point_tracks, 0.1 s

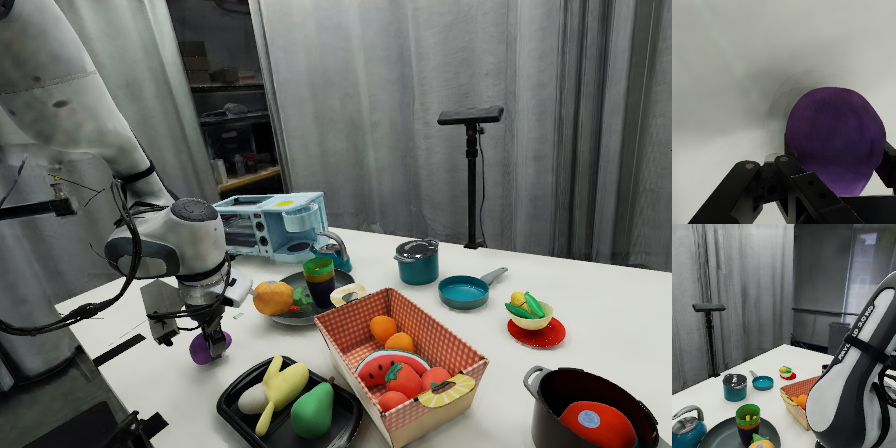R -269 262 715, -13 84 53, -56 -50 66, 56. Camera 464, -16 -94 -31
0: (206.9, 306.1, 0.651)
1: (217.2, 358.8, 0.690)
2: (206.2, 332.4, 0.740)

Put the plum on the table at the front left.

0: (210.0, 303.7, 0.661)
1: (221.5, 358.1, 0.697)
2: (207.5, 325.7, 0.758)
